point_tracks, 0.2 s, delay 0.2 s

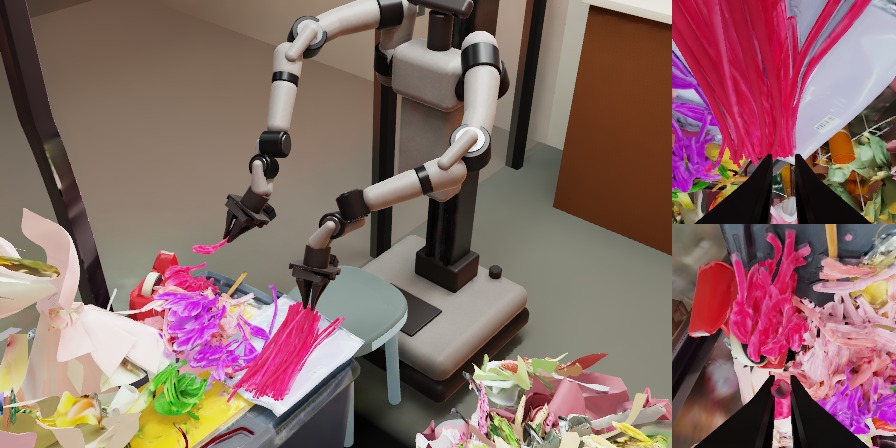R -257 32 1916, -57 80 19, 72 60 -35, 9. L -59 180 1773, -15 98 14, 94 19 -29, 14. Camera 1277, 0 -83 -56
0: (256.7, 197.1, 1.894)
1: (224.9, 233.6, 1.921)
2: (233.1, 241.0, 1.911)
10: (317.6, 252.4, 1.756)
11: (316.5, 306.6, 1.768)
12: (302.4, 303.3, 1.778)

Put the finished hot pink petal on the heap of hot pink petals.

0: (249.7, 198.0, 1.897)
1: (219.3, 235.5, 1.923)
2: (224.8, 240.5, 1.915)
10: (309.9, 258.7, 1.764)
11: (308.8, 312.7, 1.775)
12: (294.5, 309.3, 1.785)
